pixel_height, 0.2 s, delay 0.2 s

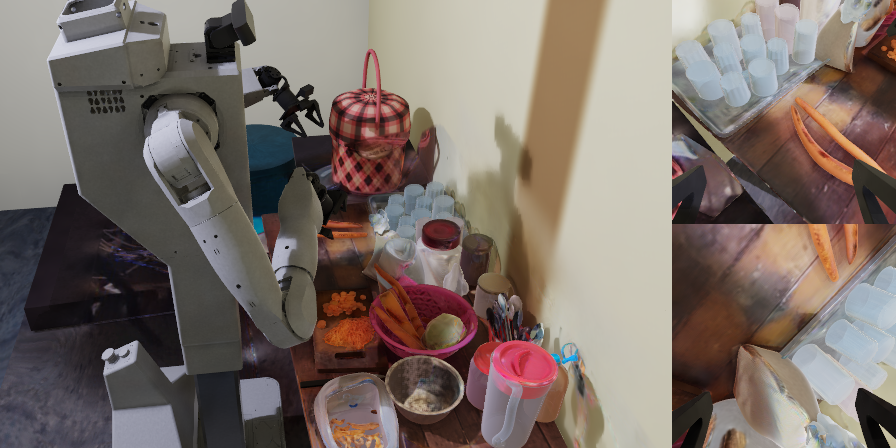R 1 1147 1682, 39 85 36, 42 -51 75, 89. L -74 1029 2030, 65 58 -49, -60 -1 -80, 89. Camera 1316, 0 56 83, 100 0 0

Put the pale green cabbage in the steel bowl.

R348226192508522504501 L312129287
